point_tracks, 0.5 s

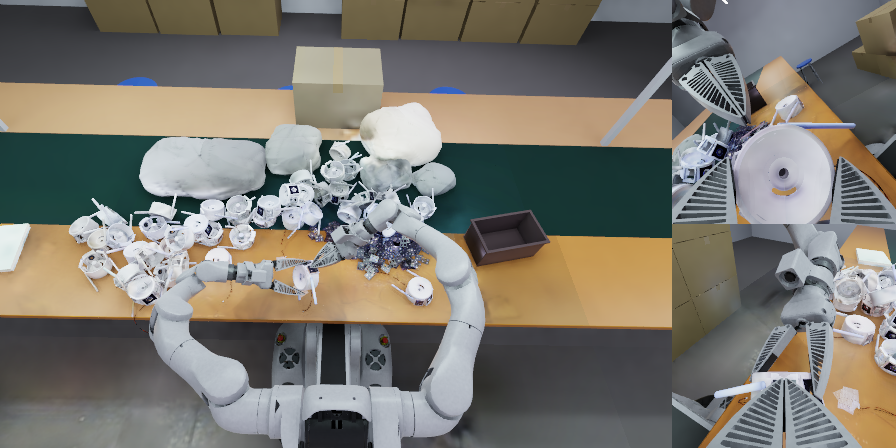R -75 147 1298, -75 56 34, -39 -80 45, 0. L -121 195 1339, 94 11 31, -9 99 -7, 107. Camera 1373, 2 -55 -83
0: (340.5, 247.1, 1.257)
1: (316.0, 267.7, 1.293)
2: (313.9, 262.9, 1.302)
10: (270.4, 275.0, 1.302)
11: (301.3, 294.6, 1.335)
12: (304.8, 260.0, 1.343)

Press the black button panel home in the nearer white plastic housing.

0: (339.8, 248.4, 1.260)
1: (315.4, 268.8, 1.297)
2: (313.3, 264.0, 1.306)
10: (270.4, 275.0, 1.302)
11: (301.9, 289.2, 1.336)
12: (304.2, 265.2, 1.342)
